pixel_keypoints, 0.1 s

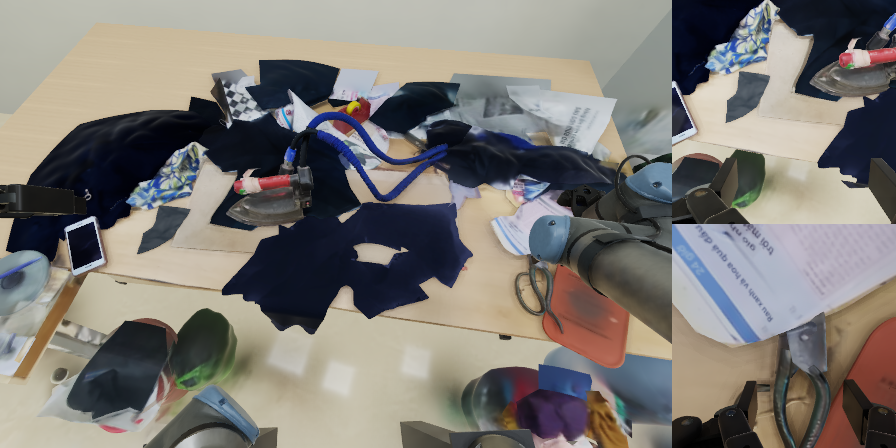R 511 87 748, 1 48 87, 100 8 -5, 59. L -371 -22 404, 2 1 100, 100 -3 -2, 87. Camera 760, -1 -48 -88

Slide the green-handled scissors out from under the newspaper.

R743523512694553510725557511
